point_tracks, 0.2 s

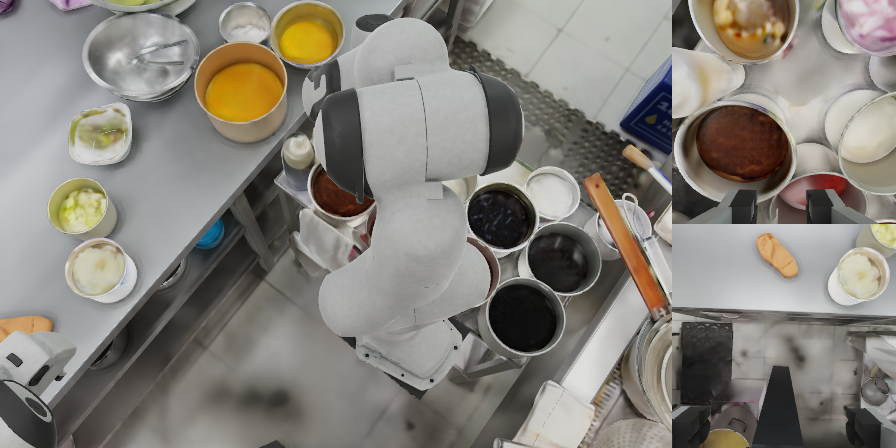R -441 258 913, 1 28 96, 59 -78 22, 78. L 74 -172 1259, 3 57 82, 100 -4 0, 26. Camera 1306, 0 -29 -96
0: (-9.1, 398.5, 0.798)
1: (11.7, 428.1, 0.902)
2: (58.4, 372.1, 0.924)
10: (374.0, 95.1, 1.160)
11: (384.0, 138.6, 1.259)
12: (361.2, 139.6, 1.259)

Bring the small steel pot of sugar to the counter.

10: (401.0, 94.6, 1.173)
11: (407.8, 141.1, 1.267)
12: (385.0, 141.2, 1.267)
